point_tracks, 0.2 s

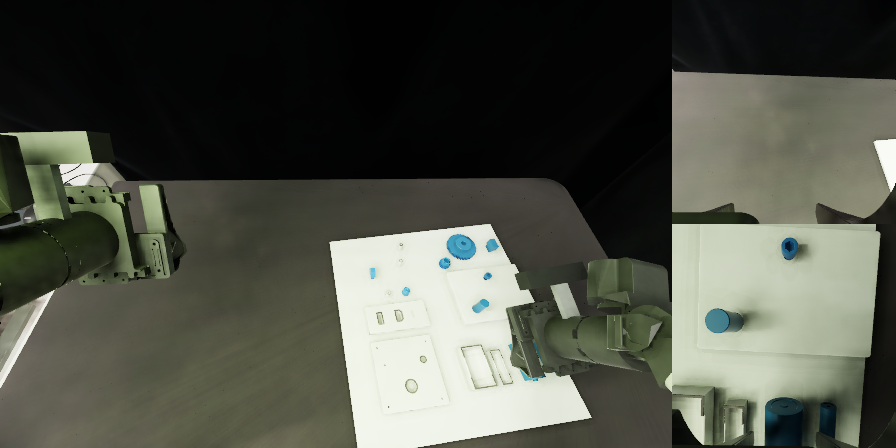R 332 231 483, -5 30 95, 98 -15 10, 53. L -242 37 374, -3 -24 97, 100 -3 2, 72. Camera 564, 0 -56 -83
0: (596.1, 374.0, 0.368)
1: (511.3, 363.9, 0.479)
2: (550.8, 355.7, 0.486)
10: (72.9, 295.8, 0.258)
11: (187.5, 250.7, 0.375)
12: (116.6, 252.9, 0.373)

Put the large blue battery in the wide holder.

0: (592.4, 373.0, 0.371)
1: (509.0, 363.8, 0.481)
2: (549.3, 356.1, 0.488)
10: (72.9, 295.8, 0.258)
11: (187.5, 250.7, 0.375)
12: (116.6, 253.0, 0.373)
